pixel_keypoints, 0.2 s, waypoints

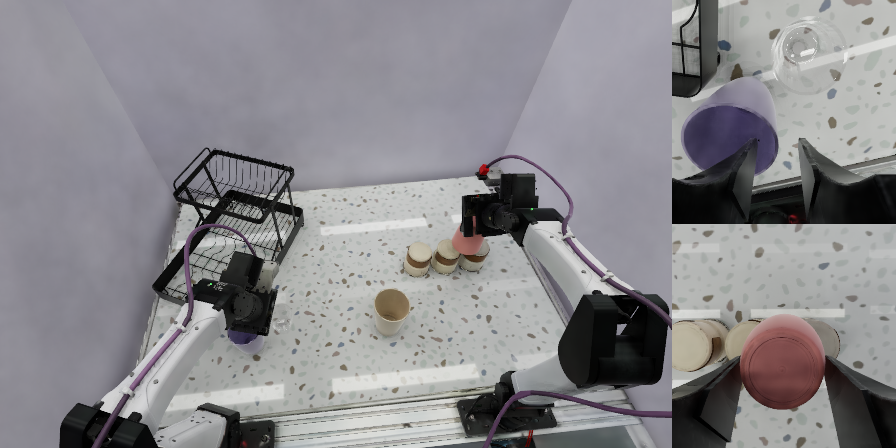R 363 4 868, -5 -12 99, 99 -10 4, 67. L -180 242 782, 9 34 94, 98 12 -14, 34. Camera 873, -3 -63 -78

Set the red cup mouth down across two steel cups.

R661514508622507507652502507 L408649517435655516416651515
